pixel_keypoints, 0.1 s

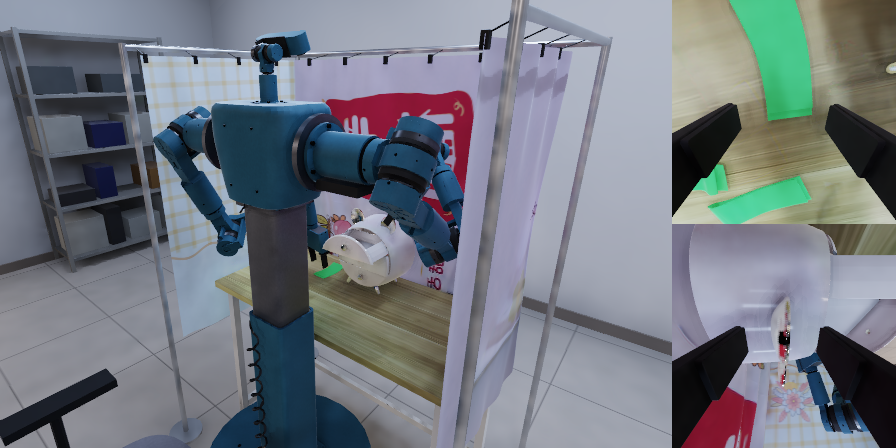R 198 -17 1412, -41 68 61, -64 26 -72, 57. L -67 147 1605, 15 89 44, 60 27 -75, 71. Camera 750, 0 -94 -34

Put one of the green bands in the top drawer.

R574456502561491499551497504 L478516500491562498476550503
